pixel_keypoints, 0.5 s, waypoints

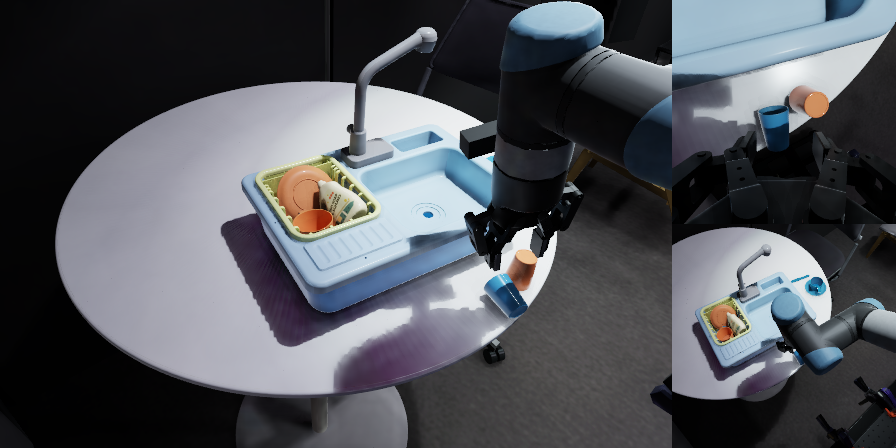R 234 36 582, 18 69 71, 96 -29 4, 51. Camera 507, 1 -76 -65

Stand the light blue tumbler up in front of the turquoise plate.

R684476523651582521698560520
